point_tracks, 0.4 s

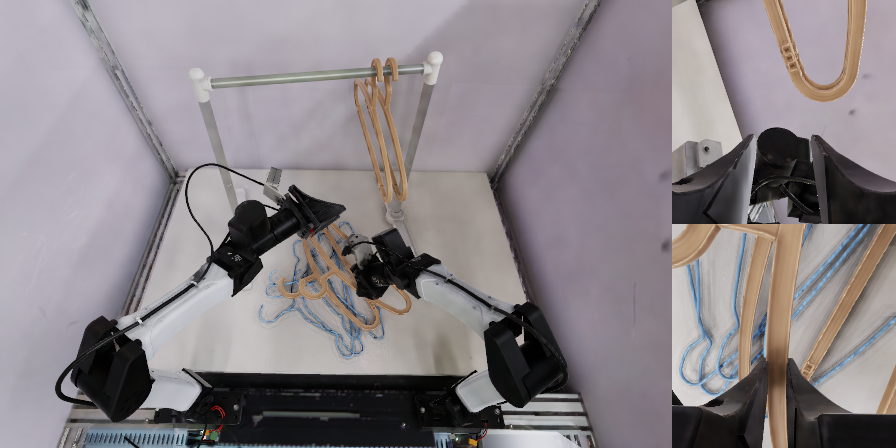R 65 171 926, -58 23 78, 57 -56 60, 12. L -2 -28 764, 77 -52 37, 25 -29 -92, 40. Camera 958, 1 -57 -82
0: (393.2, 285.1, 0.833)
1: (357.4, 293.5, 0.917)
2: (363.8, 285.4, 0.936)
10: (289.8, 241.0, 0.720)
11: (338.7, 206.4, 0.736)
12: (331.9, 215.4, 0.792)

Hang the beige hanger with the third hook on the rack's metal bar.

0: (403.6, 294.2, 0.787)
1: (367.9, 312.3, 0.863)
2: (368.9, 305.0, 0.876)
10: (265.6, 251.5, 0.740)
11: (322.8, 237.4, 0.758)
12: (313.1, 236.0, 0.815)
